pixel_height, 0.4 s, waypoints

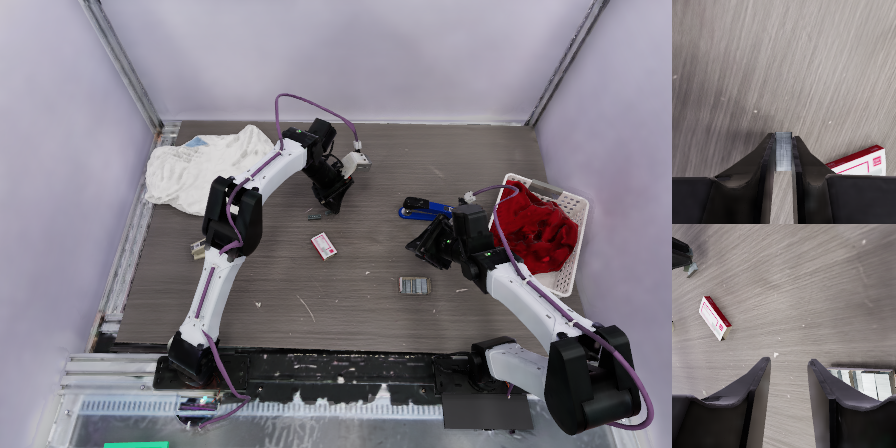R 179 853 433, -35 70 62, 75 61 -27, 30. L -7 904 582, 55 83 -7, 29 -28 -92, 11. Camera 948, -1 86 50, 100 1 0

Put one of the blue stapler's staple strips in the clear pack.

R402223127509520569501 L343204085446454463497
